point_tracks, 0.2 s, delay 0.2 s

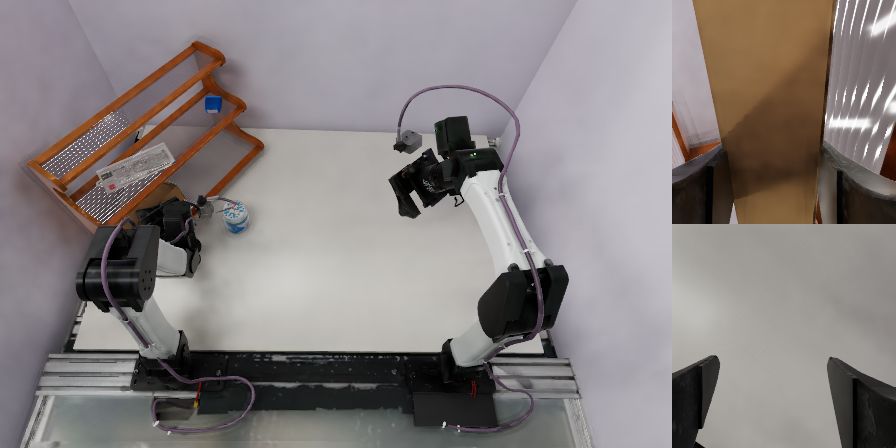R 178 -54 935, -40 8 91, 74 -56 38, 80. L -477 -13 1032, -61 -47 64, 23 67 71, 50. Camera 969, 5 -52 -85
0: (447.8, 192.4, 0.825)
1: (398.9, 212.3, 0.916)
2: (427.7, 188.9, 0.953)
10: (164.4, 242.4, 0.956)
11: (155.5, 228.2, 1.057)
12: (140.2, 209.4, 1.008)

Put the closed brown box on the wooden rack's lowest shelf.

0: (447.8, 192.4, 0.825)
1: (398.9, 212.3, 0.916)
2: (427.7, 188.8, 0.953)
10: (163.8, 239.2, 0.960)
11: (154.2, 221.0, 1.055)
12: (143.3, 207.8, 1.018)
